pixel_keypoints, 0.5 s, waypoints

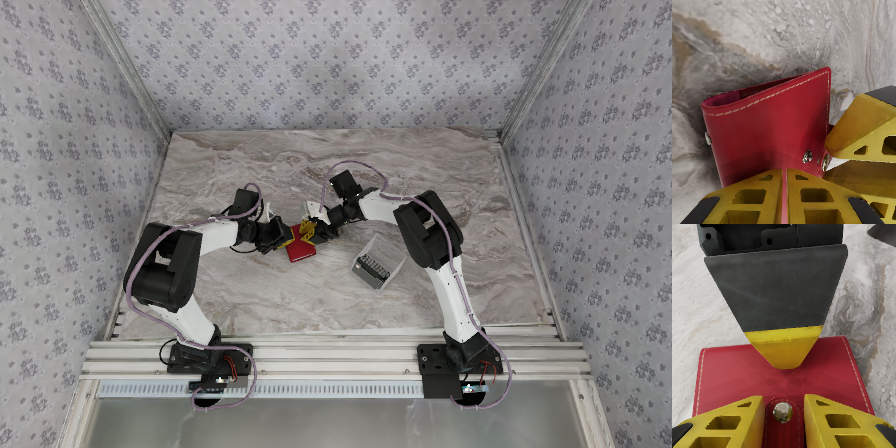R -88 31 1044, -84 45 29, -27 -82 51, 20. L -129 43 1043, 63 17 76, 71 -53 -47, 0. Camera 955, 0 -50 -87

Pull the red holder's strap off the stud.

R505488513469522503466508498 L421516504455526508449531506
